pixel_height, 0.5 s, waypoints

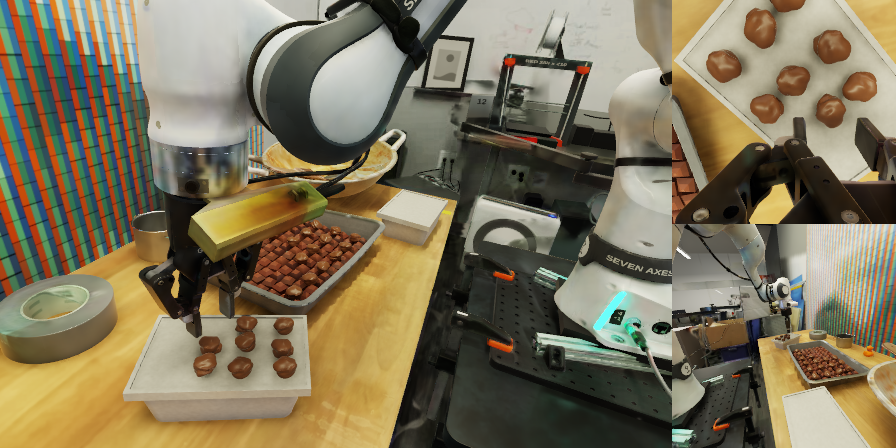R -120 307 359, 0 100 1, -62 1 -79, 38. Camera 414, 4 43 90, 100 -9 0

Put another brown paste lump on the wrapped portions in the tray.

R201334081498500501499
